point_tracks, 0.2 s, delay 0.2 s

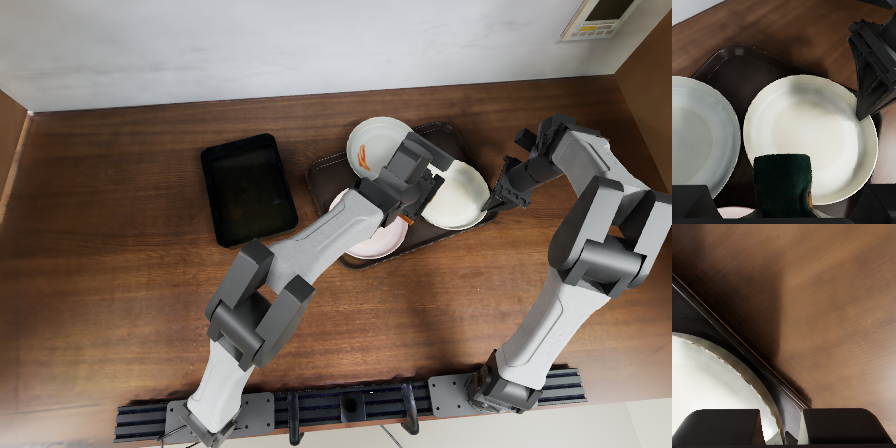R 348 -35 835, -26 26 93, 86 50 10, 2. L 166 -49 781, 55 -19 81, 71 61 -34, 37. Camera 787, -1 -37 -93
0: (524.5, 191.3, 0.723)
1: (482.0, 206.5, 0.833)
2: (489.9, 211.4, 0.836)
10: (388.3, 210.1, 0.684)
11: (422.8, 209.1, 0.771)
12: (402.1, 193.6, 0.791)

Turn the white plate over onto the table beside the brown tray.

0: (524.5, 191.3, 0.723)
1: (482.4, 206.7, 0.834)
2: (489.5, 211.1, 0.836)
10: (323.9, 225.8, 0.647)
11: (368.2, 215.8, 0.731)
12: (347.9, 202.6, 0.750)
